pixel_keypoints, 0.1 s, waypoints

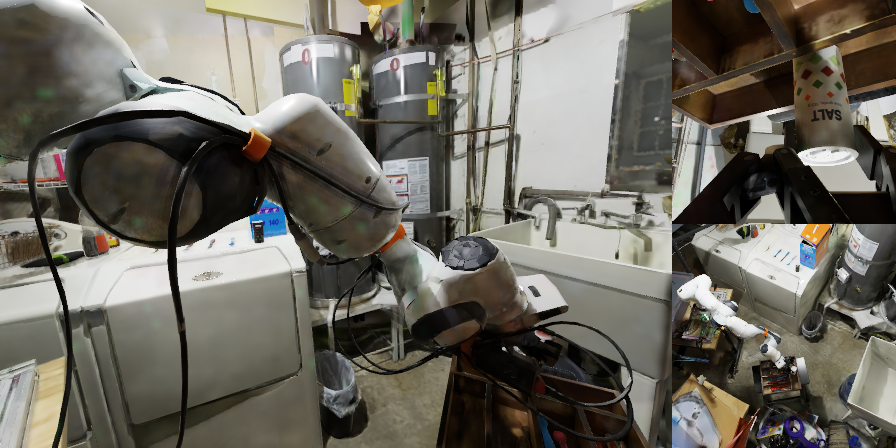R 380 262 536, 59 65 48, -56 -10 82, 42. Camera 244, -6 -98 -17

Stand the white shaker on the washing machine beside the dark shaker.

R666612483690663515678656455
